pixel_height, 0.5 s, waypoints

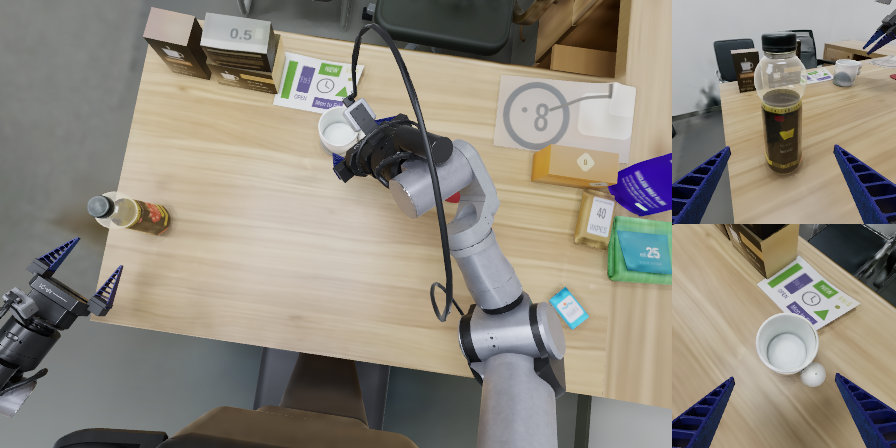R 41 764 256, -42 76 50, 77 0 64, 103. L -472 768 19, 52 15 84, 85 0 -53, 103. Camera 908, 0 99 11, 100 0 0

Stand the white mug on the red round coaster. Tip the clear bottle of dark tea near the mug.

R340130077499500500500 L128216123501500500500
